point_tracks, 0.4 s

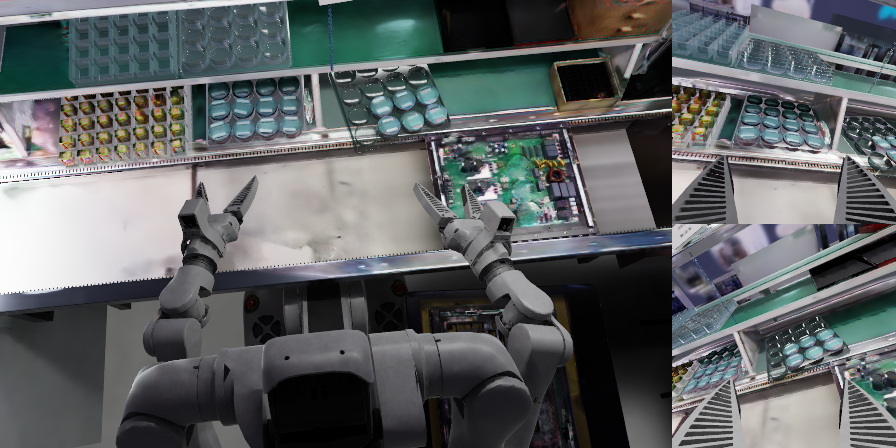R 228 -74 1104, -28 -67 68, 92 1 39, 111. L -244 -90 1160, 9 -71 70, 97 -9 -21, 119. Camera 1252, -2 -32 -95
0: (467.1, 227.3, 1.022)
1: (415.5, 188.4, 1.078)
2: (466.6, 190.9, 1.130)
10: (214.9, 221.6, 1.076)
11: (257.3, 181.0, 1.145)
12: (200.3, 187.5, 1.175)

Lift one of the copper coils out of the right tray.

0: (474.8, 221.2, 1.022)
1: (422.6, 182.5, 1.072)
2: (466.3, 188.5, 1.136)
10: (229.0, 203.5, 1.096)
11: (273.1, 169.6, 1.171)
12: (216.0, 170.8, 1.197)
